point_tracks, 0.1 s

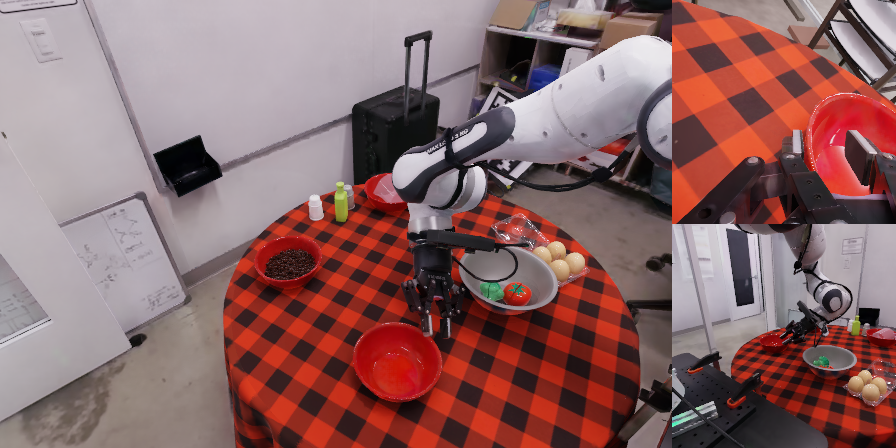R 187 202 747, -2 94 -35, -93 -15 -34, 32. Camera 709, -5 -79 -62
0: (432.2, 269.7, 0.790)
1: (447.8, 333.3, 0.756)
2: (424.2, 331.6, 0.738)

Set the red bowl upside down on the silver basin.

0: (432.4, 277.4, 0.790)
1: (447.4, 341.4, 0.758)
2: (423.9, 340.0, 0.740)
